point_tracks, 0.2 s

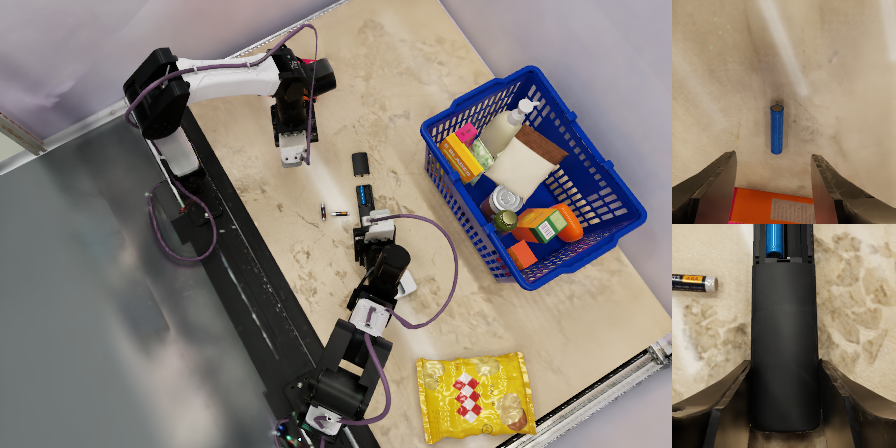R 80 22 1196, -10 -73 68, 99 -12 2, 38. L -93 -224 1208, 4 41 91, -99 14 -2, 42. Camera 1184, -1 -24 -97
0: (378.8, 275.1, 1.114)
1: (358.1, 235.2, 1.195)
2: (383.2, 232.2, 1.196)
10: (289.8, 94.3, 1.099)
11: (282.6, 129.3, 1.207)
12: (309.2, 125.6, 1.209)

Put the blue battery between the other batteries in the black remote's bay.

0: (378.9, 275.0, 1.114)
1: (366.4, 234.2, 1.195)
2: (375.0, 233.2, 1.196)
10: (290.2, 90.5, 1.110)
11: (281.2, 123.6, 1.220)
12: (308.2, 120.8, 1.222)
